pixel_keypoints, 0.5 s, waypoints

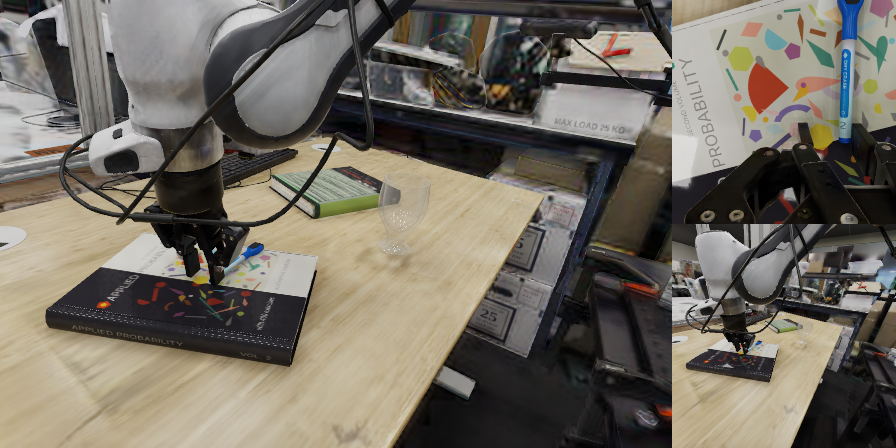R -174 62 549, -5 81 59, 93 26 -28, 35. Camera 349, 11 -90 -42

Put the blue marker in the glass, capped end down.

R365455503361559504397578501
